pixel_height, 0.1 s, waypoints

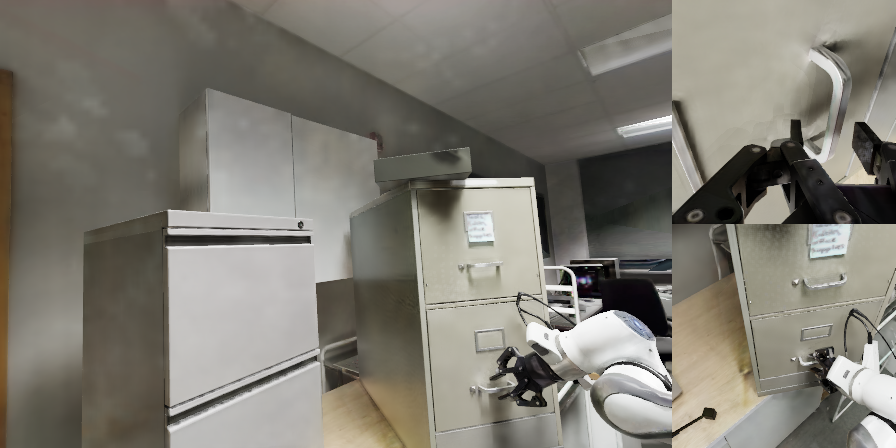R 394 365 862, -48 57 67, 12 80 -59, 43. Camera 591, 0 -8 100, 100 5 0

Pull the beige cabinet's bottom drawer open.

R500388223499502501501
